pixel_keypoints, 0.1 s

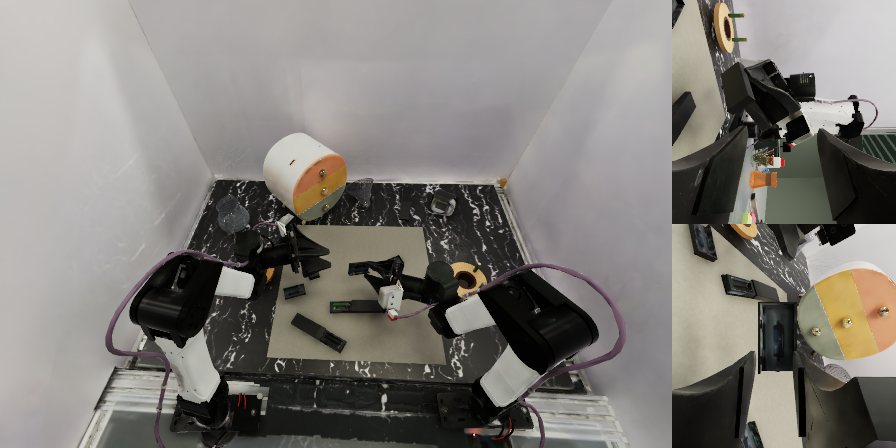R 87 126 784, -94 -18 29, 9 -94 -32, 33. L -30 83 753, 97 -22 14, -3 -62 -78, 60. Camera 817, -3 -62 -78

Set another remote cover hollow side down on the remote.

R573568490526567467526551460 L443564500487536504489558497
